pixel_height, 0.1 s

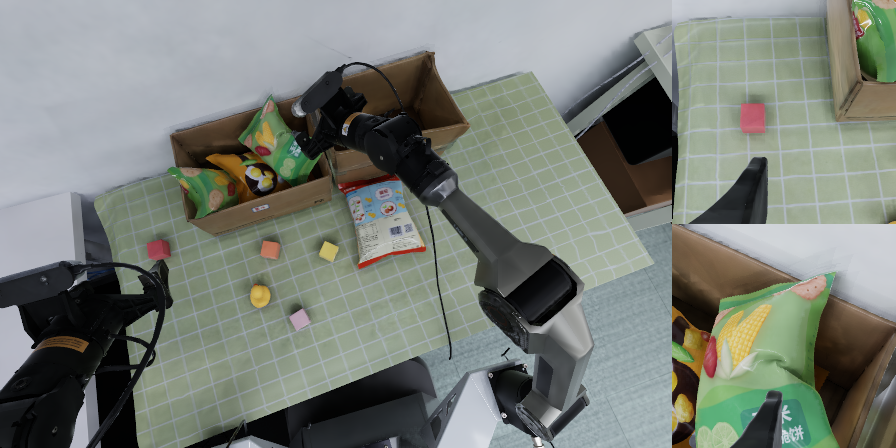R -40 533 350, -54 63 57, 68 -7 73, 87. L -300 454 42, -18 75 64, 96 0 27, 100. Camera 763, 0 97 26, 100 0 0

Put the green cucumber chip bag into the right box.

R298129220504493499514 L132261303495499497500
